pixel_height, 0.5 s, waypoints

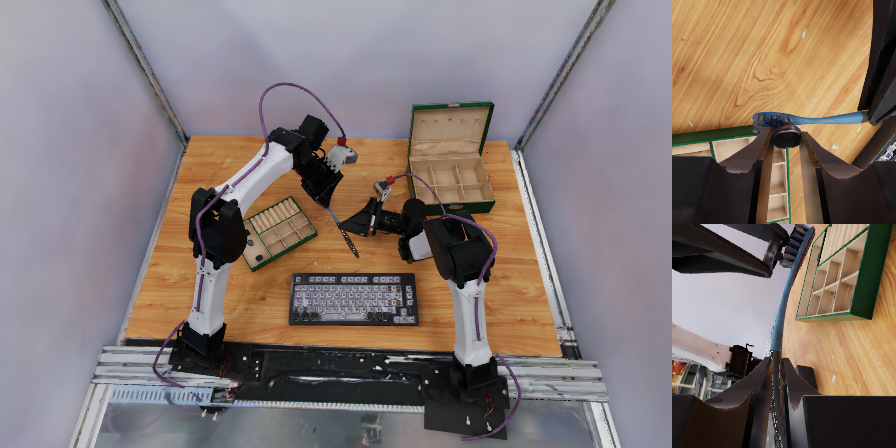R -1 858 509, -97 -3 26, 5 95 31, 8. L -50 831 569, 47 88 7, 50 -20 -84, 19. Camera 954, -2 86 51, 100 3 0

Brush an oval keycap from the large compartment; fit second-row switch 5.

R344224097502500500492 L323197121523542505481
